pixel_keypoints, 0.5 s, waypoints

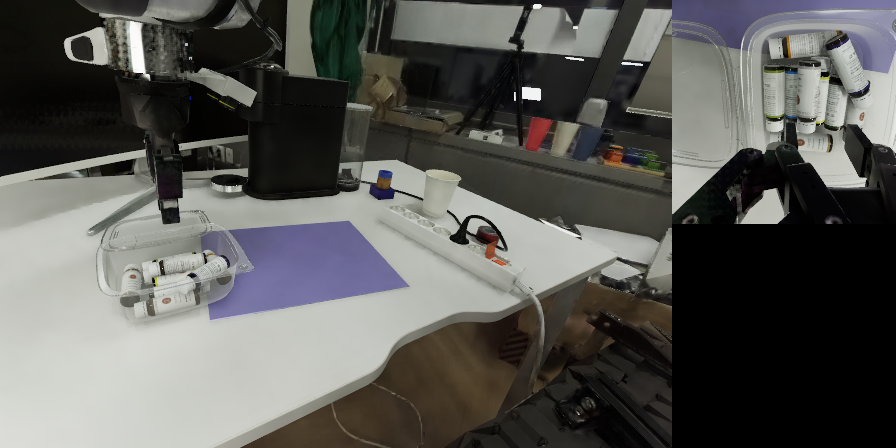R -229 -21 455, -12 89 43, 51 43 -75, 42. Camera 334, 12 -89 -44

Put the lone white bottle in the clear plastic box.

done
